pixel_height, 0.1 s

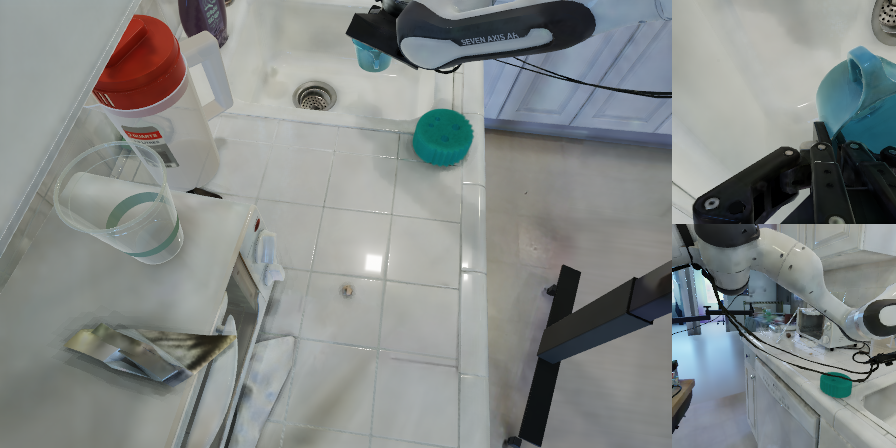R 121 611 723, 4 93 37, -88 -15 46, 5. Camera 824, 0 89 46, 100 0 0

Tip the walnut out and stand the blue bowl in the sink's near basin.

R386059174504498501495
